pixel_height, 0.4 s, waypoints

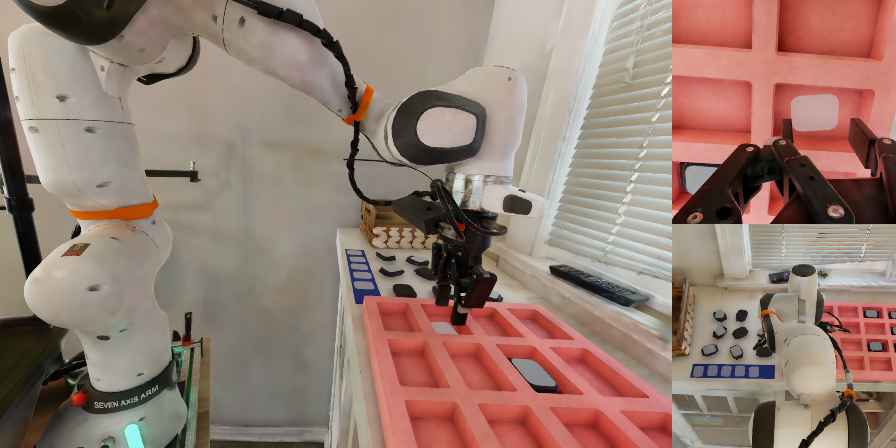R 202 232 384, 0 100 -1, -9 1 100, 49. Camera 286, 2 26 97, 100 -7 0

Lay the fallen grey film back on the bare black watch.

R444329017500502500500
